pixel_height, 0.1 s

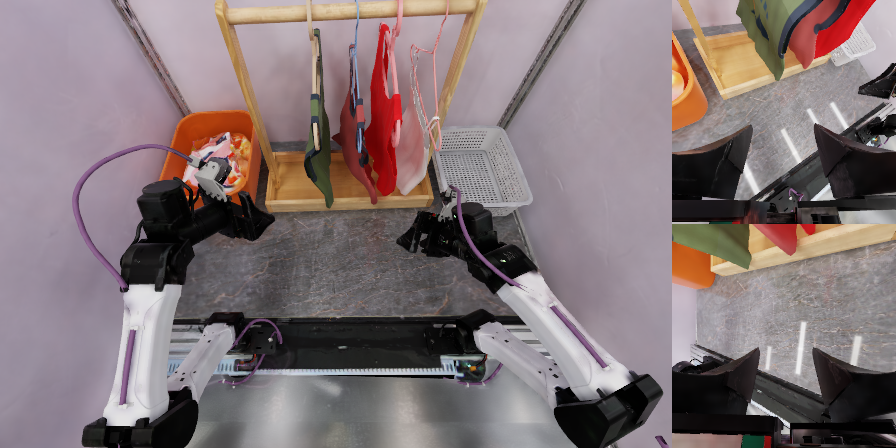R 179 672 330, -43 62 66, 87 47 12, 73. L -200 544 341, 52 42 74, 85 -28 -44, 85. Camera 855, -3 87 49, 100 3 0

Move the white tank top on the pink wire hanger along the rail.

R413230204510516512499 L245200343516493493500
